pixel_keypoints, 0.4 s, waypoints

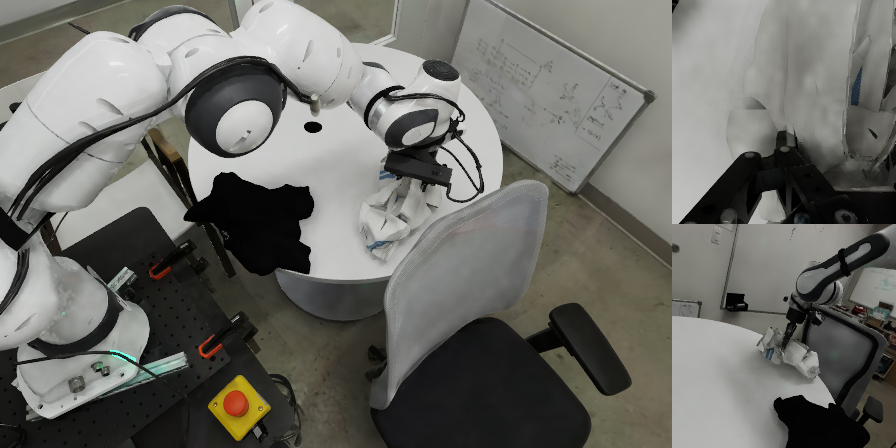R 182 -94 1058, -1 54 84, -94 -29 17, 46. Camera 937, 0 -53 -85

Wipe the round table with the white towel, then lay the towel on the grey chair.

R583393502580445505569440499
